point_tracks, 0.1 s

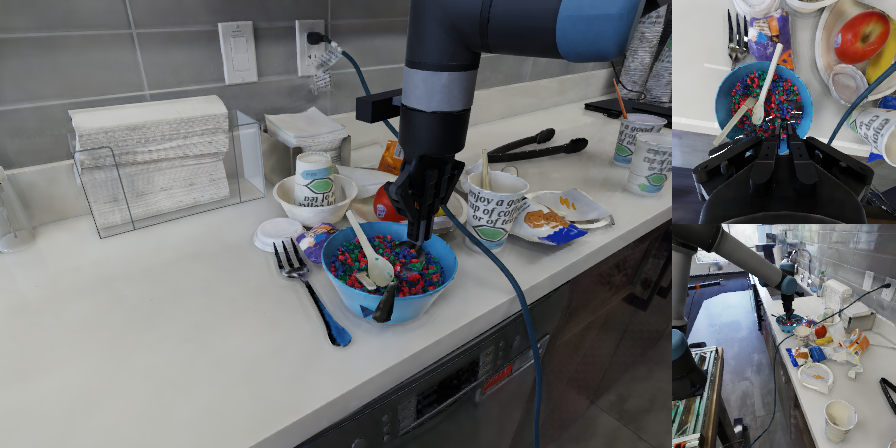R 108 4 512, 0 87 50, 74 -33 58, 9. Camera 361, 0 -87 -50
0: (431.8, 135.4, 0.453)
1: (413.4, 230.9, 0.504)
2: (427.4, 223.3, 0.521)

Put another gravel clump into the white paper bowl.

0: (423.5, 131.6, 0.463)
1: (406.8, 223.8, 0.518)
2: (416.3, 218.8, 0.530)
